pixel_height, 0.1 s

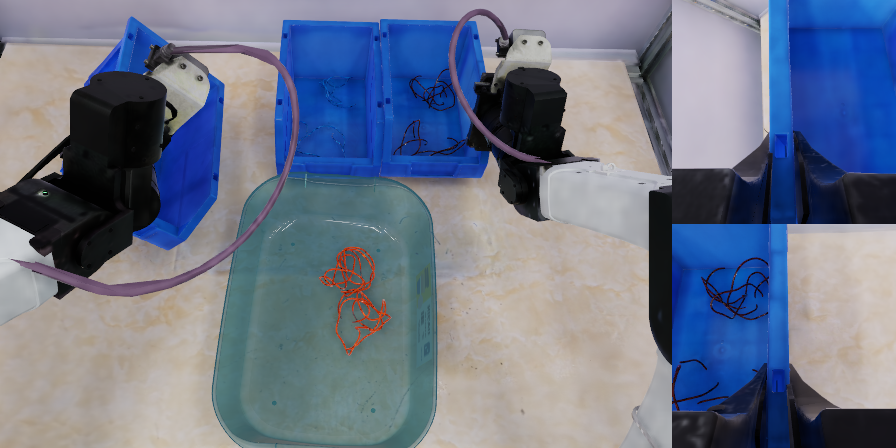R 230 629 543, -1 39 92, 100 4 -1, 11. L -251 500 397, -32 36 88, 69 73 -5, 11. Camera 725, 3 87 49, 100 -3 0

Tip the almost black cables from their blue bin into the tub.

R490089148503500501489 L131112209504512470489
